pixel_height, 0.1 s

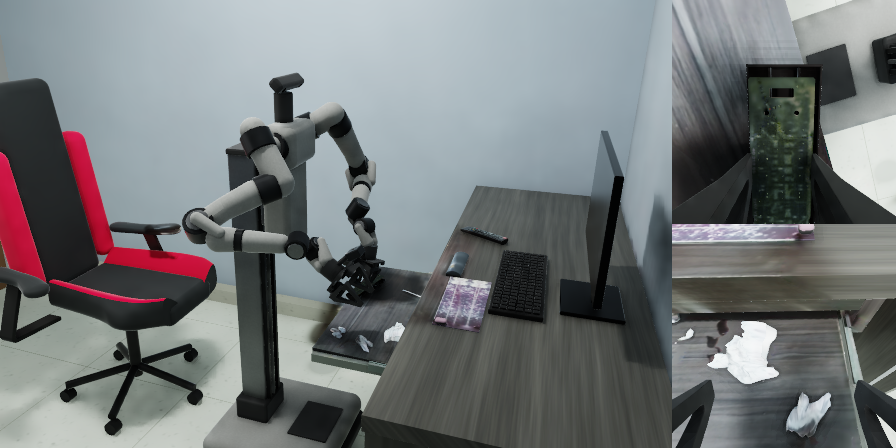R 78 739 1452, 78 54 -32, -37 -1 -93, 89. L 87 845 1737, -14 97 -18, -79 0 61, 36. Base. Camera 877, 0 34 94, 100 0 0

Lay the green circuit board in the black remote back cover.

R365296138500500500500 L363285032500500500493 B500500500
